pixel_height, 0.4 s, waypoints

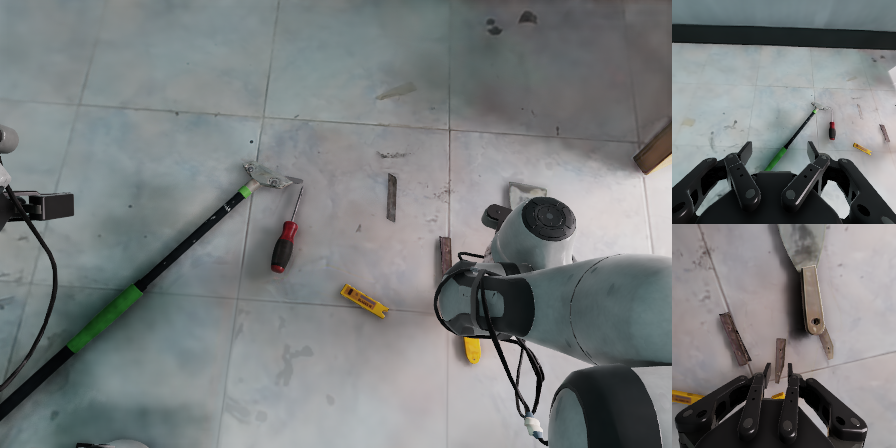R 275 1053 275, 1 100 -1, 93 -2 -36, 31. L -386 699 305, 5 88 47, 100 -3 -5, 89. Camera 1090, 0 93 36, 100 0 0

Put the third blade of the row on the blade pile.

R483296018502504502501 L035200390500500500501
